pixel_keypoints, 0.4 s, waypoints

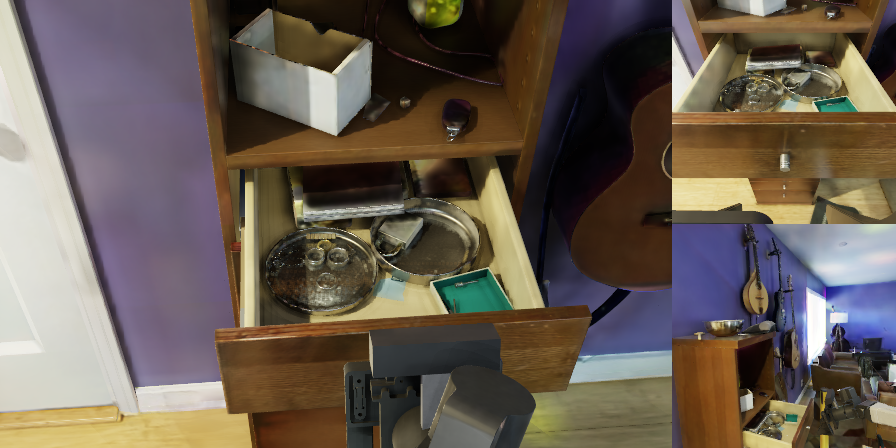R 68 175 729, -6 -34 94, 100 -5 4, 74. Camera 806, 0 -71 -70

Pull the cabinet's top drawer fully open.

R598893505520802504627791506
